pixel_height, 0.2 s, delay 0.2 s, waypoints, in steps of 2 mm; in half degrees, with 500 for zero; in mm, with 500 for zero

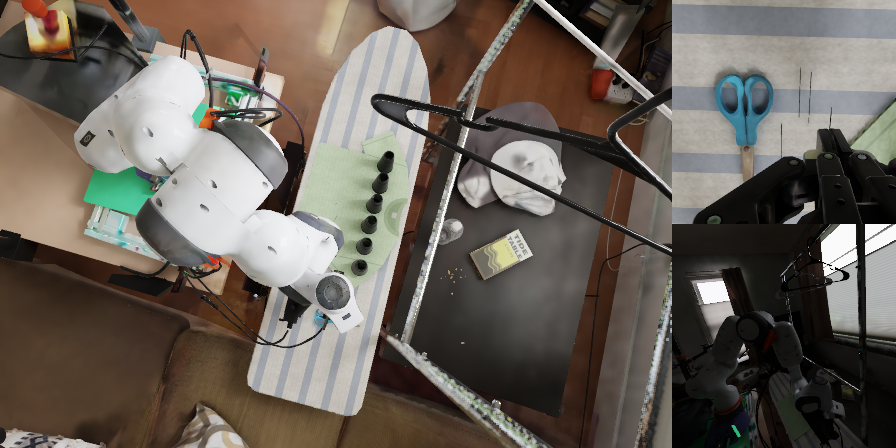R -6 1231 -3, 0 100 -2, 25 2 97, 1. Camera 1425, 0 99 16, 100 0 0

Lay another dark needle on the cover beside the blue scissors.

R344307089503499500499
